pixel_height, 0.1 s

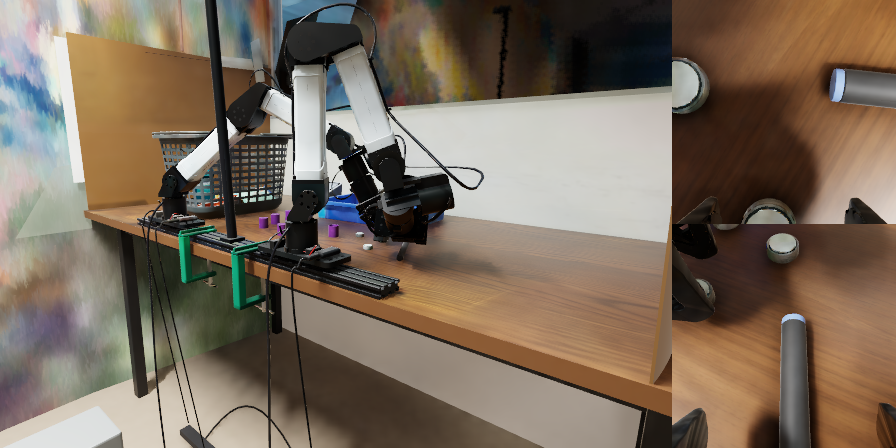R 150 203 867, 22 53 82, 96 1 -26, 62. L 122 208 967, 45 89 -9, -19 0 -98, 44. Camera 242, 0 20 98, 100 0 0

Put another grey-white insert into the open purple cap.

R402236040500500500501 L380235019501500504501
